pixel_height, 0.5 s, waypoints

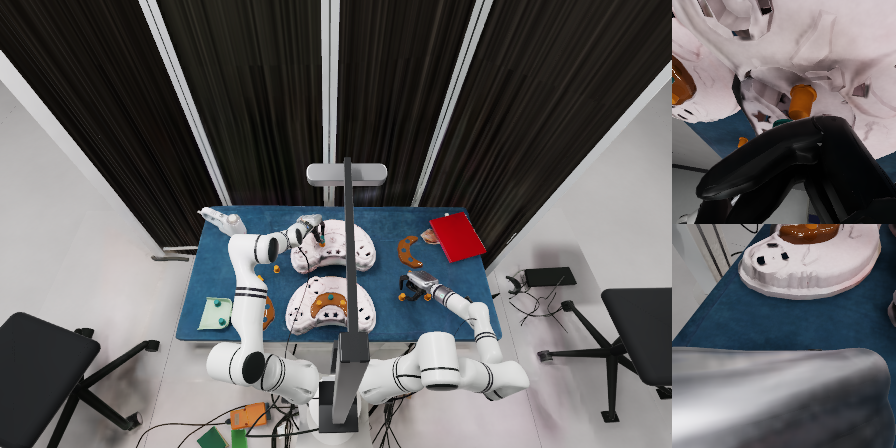R 281 1230 528, -66 71 -25, -36 0 93, 31, tips -14 94 117, -29 121 142, -35 81 101, -52 80 94, -58 82 63. L -31 1131 706, 54 81 -22, 10 19 98, 17, tips 8 94 119, 24 110 143, 29 81 92, 42 77 76, 60 72 74. Camera 1278, 2 83 56, 100 -2 0

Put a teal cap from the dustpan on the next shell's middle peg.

R404293048500500500507t500500500i500500500 L331234146501507501483t500500500
